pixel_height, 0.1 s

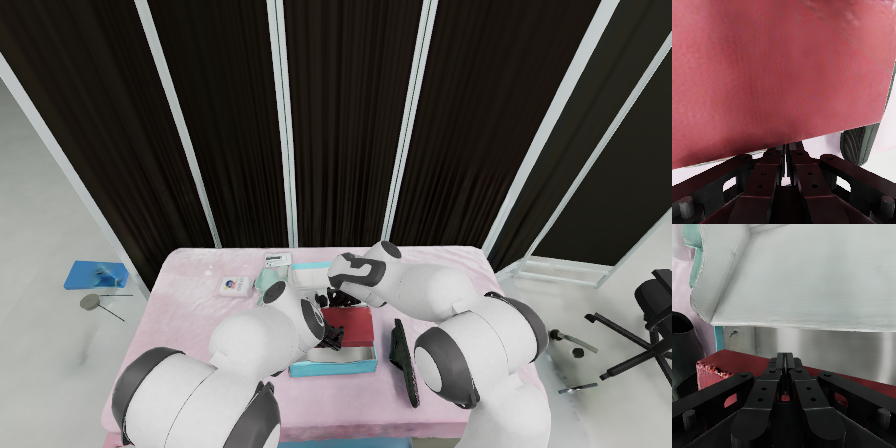R 17 1006 616, -46 89 0, 88 46 5, 2. L 23 1008 479, 48 88 0, 88 -48 4, 2. Camera 1165, 2 71 70, 100 -2 0

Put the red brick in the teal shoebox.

R332308154498498501499 L333343155502497502499
